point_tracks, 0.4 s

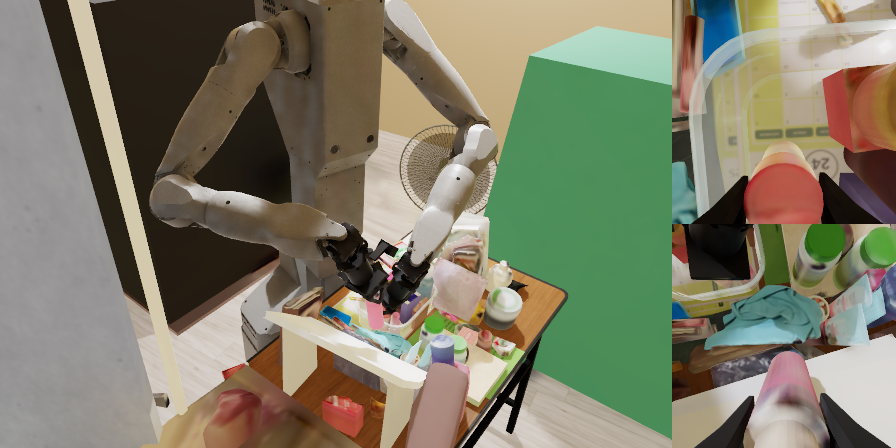R 88 171 1300, 35 63 70, 64 39 -66, 38. L 139 238 1562, -28 61 74, 69 -41 60, 41. Base. Camera 1165, 0 -83 -57
0: (356.9, 267.2, 1.216)
1: (364.9, 290.6, 1.319)
2: (381.6, 302.1, 1.281)
10: (400.5, 285.3, 1.474)
11: (391.7, 302.4, 1.580)
12: (378.1, 313.1, 1.544)
base: (0.000, 0.000, 0.000)

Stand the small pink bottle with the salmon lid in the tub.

0: (356.9, 267.2, 1.216)
1: (366.5, 291.7, 1.315)
2: (380.0, 301.0, 1.284)
10: (400.0, 287.1, 1.480)
11: (390.1, 304.5, 1.585)
12: (378.5, 313.8, 1.553)
